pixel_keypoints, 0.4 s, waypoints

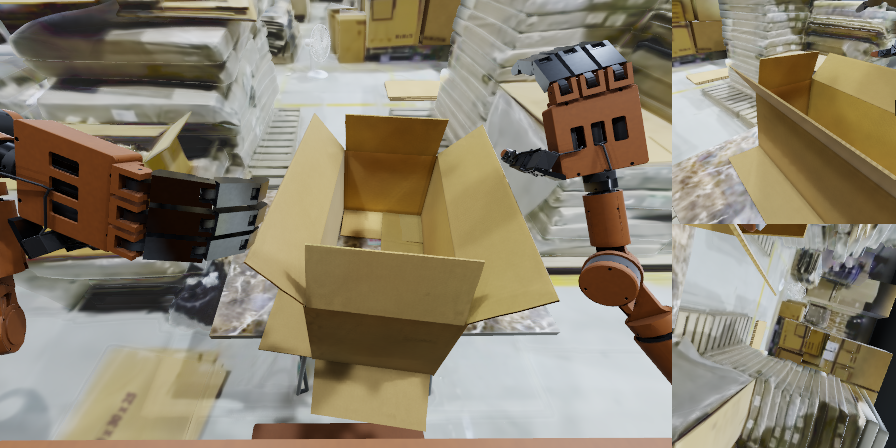R 396 -193 610, 8 1 100, -63 77 4, 114, tips -129 -30 147, -227 -163 111, -203 -195 108, -175 -220 96. L -254 -22 471, 3 -20 98, 89 -43 -12, 121, tips -132 38 143, -216 178 107, -191 208 105, -161 233 93. Base. Head 0 45. Camera 737, -1 -71 -71

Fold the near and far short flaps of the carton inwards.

R670300655644332654625388573t500500500i500500500m501500501r500500500 L358538396441483428353517415t500500500i500500500m500500500 B500500500 E500499
